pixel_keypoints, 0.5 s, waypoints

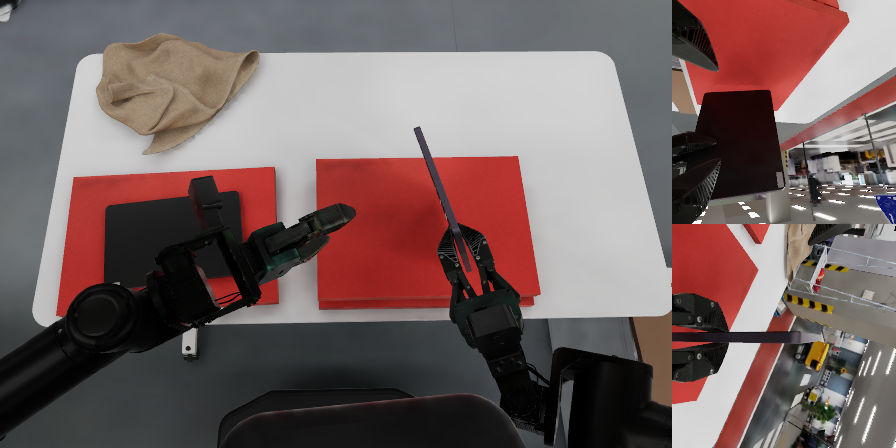R 177 12 702, -17 -80 57, 91 -34 -21, 10. L 24 -1 705, 80 -30 52, 39 -40 -83, 95. Camera 884, 2 -33 -95

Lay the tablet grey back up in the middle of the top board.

R623606580601501560611493550 L456541497542472494509525499
